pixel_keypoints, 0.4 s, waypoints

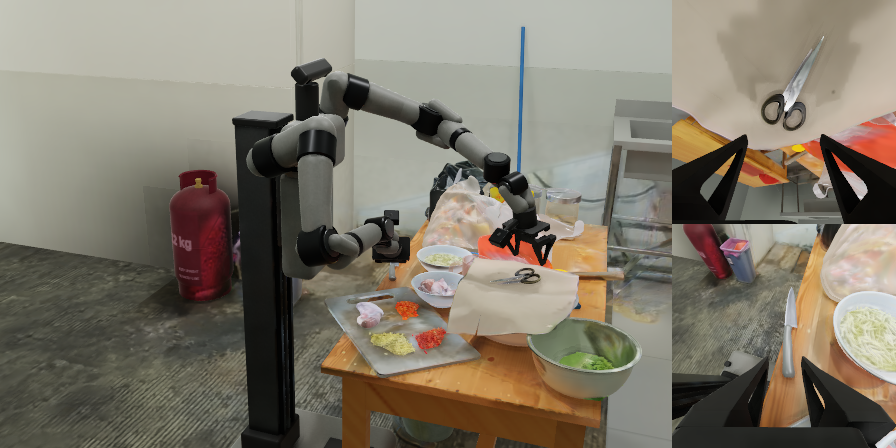R 155 94 2056, 5 32 95, 100 2 -6, 40. L 484 80 1817, 20 89 40, -55 -24 80, 86. Base. Camera 865, 0 -94 -34

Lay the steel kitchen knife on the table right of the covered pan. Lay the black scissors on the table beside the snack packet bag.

R557542504548559503566560503 L687484500675538502709558498 B500500500
